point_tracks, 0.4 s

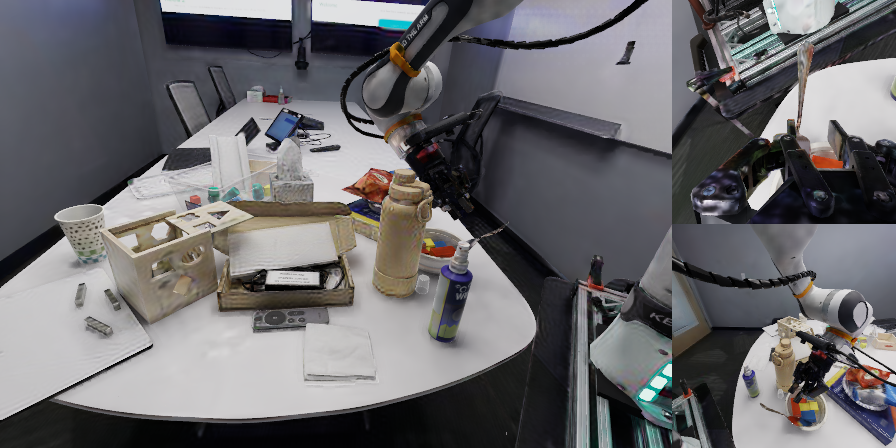R 270 -29 714, 51 83 -20, -84 43 -34, 33. Camera 443, 5 -89 -45
0: (429.6, 166.3, 0.739)
1: (470.0, 205.7, 0.723)
2: (452.7, 215.9, 0.705)

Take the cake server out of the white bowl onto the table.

0: (433.3, 166.1, 0.735)
1: (473.9, 205.4, 0.722)
2: (456.7, 216.2, 0.705)
